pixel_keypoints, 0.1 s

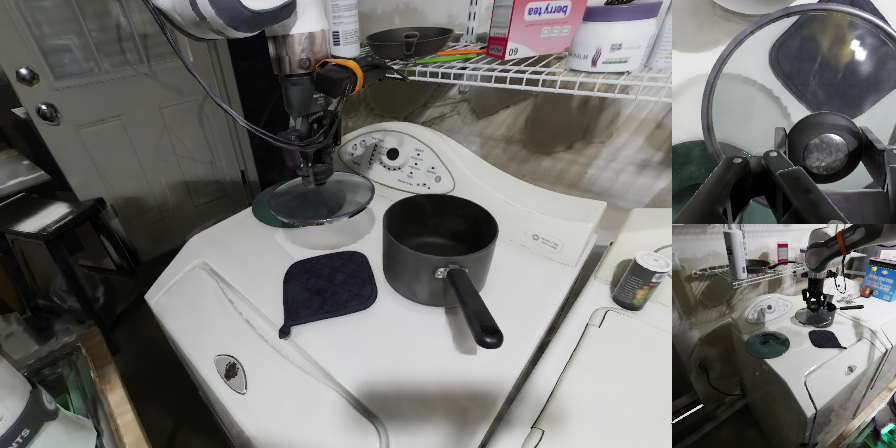R -30 -84 587, 11 84 53, -55 50 -67, 56. Camera 449, -8 -82 -57

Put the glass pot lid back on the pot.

R494278433506389423495400466
